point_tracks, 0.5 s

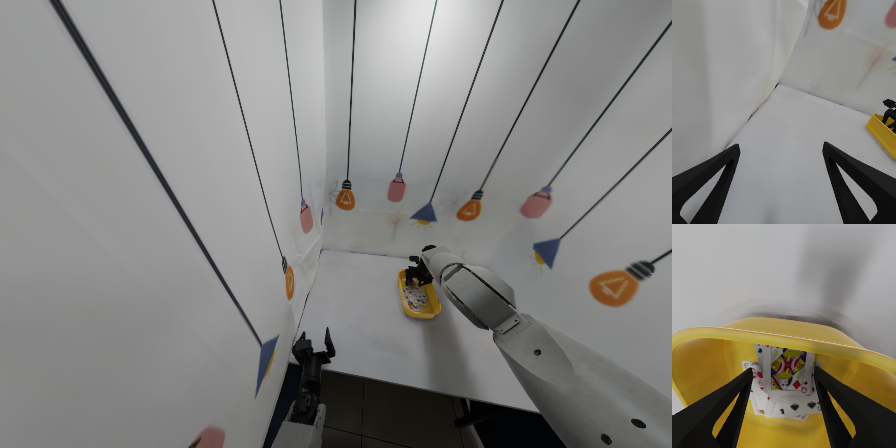R 391 302 950, -16 80 58, 99 13 11, 68. L -74 401 691, 1 -49 87, 96 -24 -14, 90. Base. Camera 849, 0 -79 -61
0: (423.8, 268.1, 0.880)
1: (405.2, 282.9, 0.946)
2: (421.6, 284.5, 0.955)
10: (311.9, 371.3, 0.586)
11: (330.1, 330.6, 0.683)
12: (301.8, 335.3, 0.698)
base: (0.000, 0.000, 0.000)

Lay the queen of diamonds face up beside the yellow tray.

0: (424.2, 268.6, 0.880)
1: (406.1, 283.4, 0.946)
2: (421.5, 285.0, 0.954)
10: (311.9, 371.3, 0.586)
11: (330.0, 330.7, 0.683)
12: (301.9, 335.3, 0.698)
